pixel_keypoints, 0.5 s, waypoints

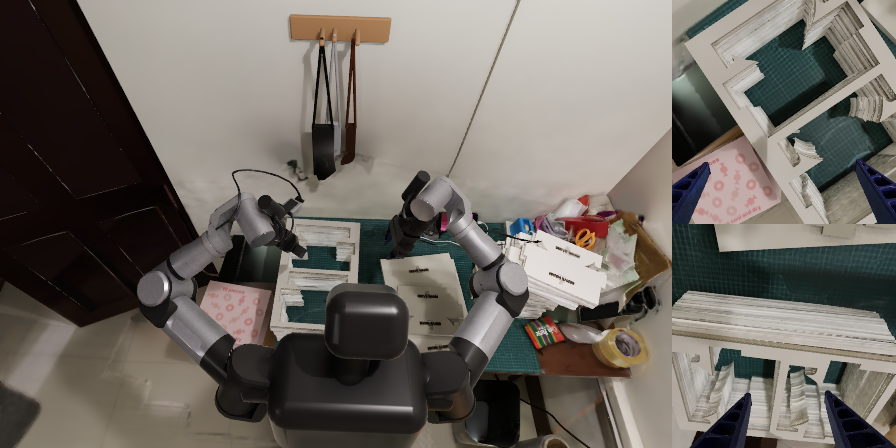R 159 81 1210, -24 51 82, 9 86 -51, 52. L -140 57 1184, 23 21 95, 81 50 -31, 103. Camera 1368, 2 -55 -84

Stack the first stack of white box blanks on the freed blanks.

R617509495587499489597535520 L438517500470545499437512501
